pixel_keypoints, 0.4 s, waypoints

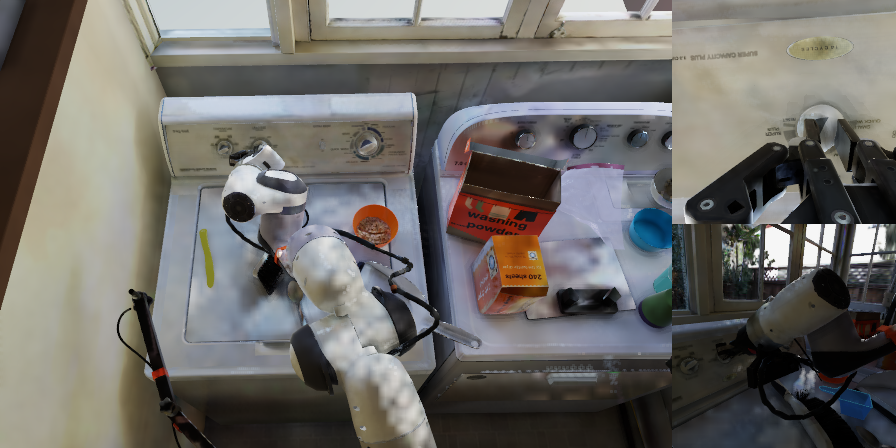R -203 -191 1379, 0 -46 89, -100 -7 -4, 16. Camera 1239, 0 -47 -88

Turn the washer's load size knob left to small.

R418416498428385494420396502
